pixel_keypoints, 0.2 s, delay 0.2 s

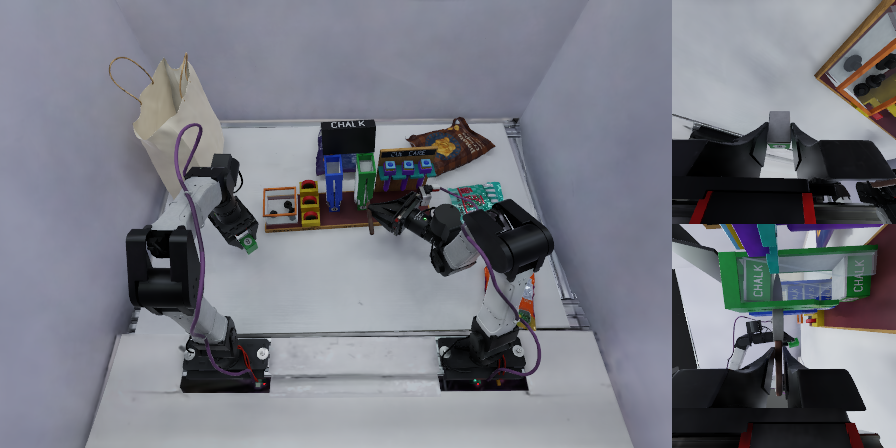R 97 -41 956, -77 -53 34, 1 53 85, 12. L -235 40 966, -1 42 91, 78 -57 28, 31. Camera 954, 0 -49 -87

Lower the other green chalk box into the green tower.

R577514500538473505537480495 L419473443431476455418487465
